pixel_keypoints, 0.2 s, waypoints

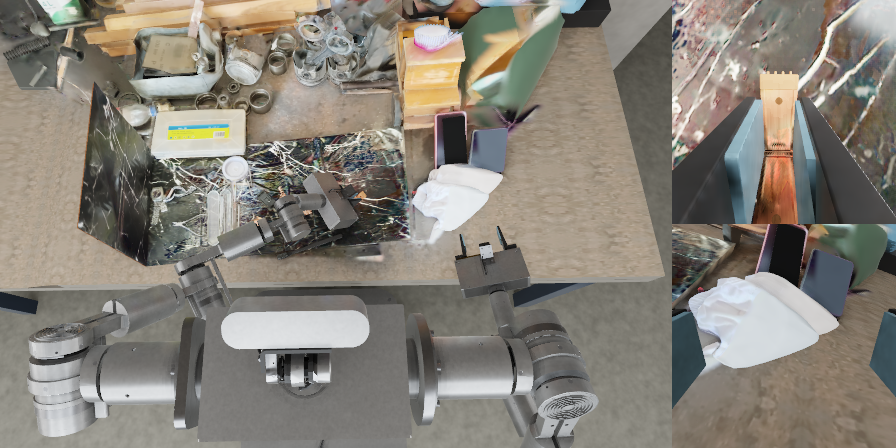R 362 34 1118, -2 -76 65, 95 -23 -23, 82. L 50 -71 1263, 60 -9 80, 49 83 -28, 14. Camera 1207, 0 -32 -95

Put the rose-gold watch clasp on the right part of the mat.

L492466501520468503516459500
